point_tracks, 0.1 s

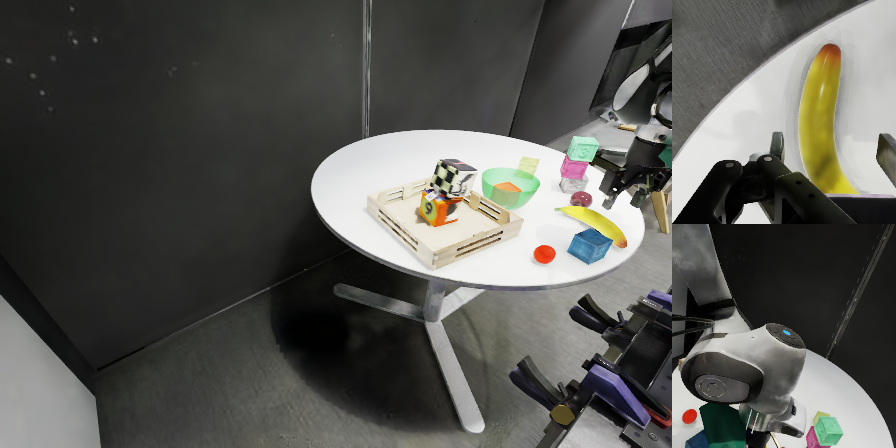R 689 -45 782, 4 81 58, -100 7 -4, 70. Camera 525, -4 -82 -57
0: (646.9, 159.0, 0.712)
1: (639.0, 203.9, 0.783)
2: (603.2, 206.5, 0.780)

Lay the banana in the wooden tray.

0: (643.5, 165.8, 0.723)
1: (636.2, 209.8, 0.793)
2: (600.4, 212.0, 0.790)
